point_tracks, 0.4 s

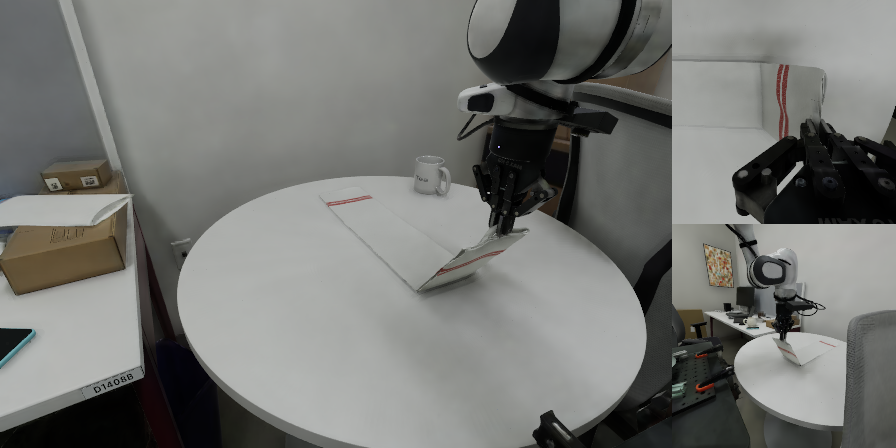R 249 4 538, 1 88 47, 43 43 -80, 9. Camera 421, -1 -88 -47
0: (518.2, 149.5, 0.481)
1: (492.2, 222.9, 0.549)
2: (507.4, 231.1, 0.526)

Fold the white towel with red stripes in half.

0: (552.7, 63.2, 0.408)
1: (521.3, 161.5, 0.472)
2: (534.2, 165.8, 0.455)
